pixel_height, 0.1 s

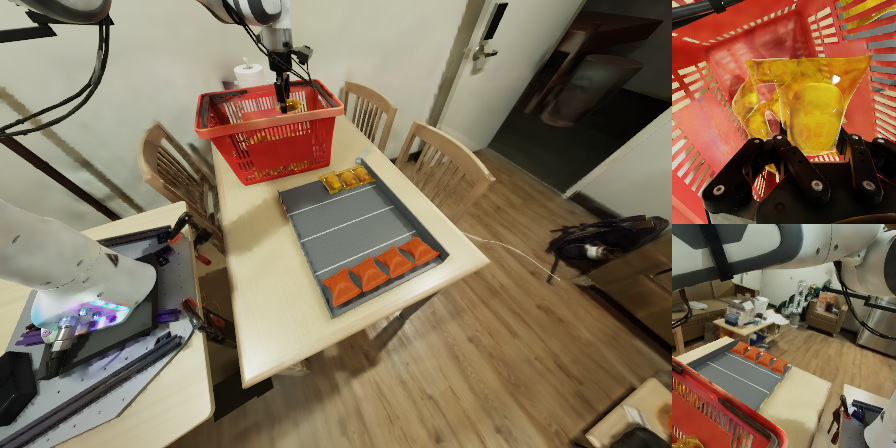R -189 338 799, -6 99 -10, -1 -10 -99, 52. Camera 575, 0 80 61, 100 1 0

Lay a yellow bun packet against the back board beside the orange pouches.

R281101273498508500499
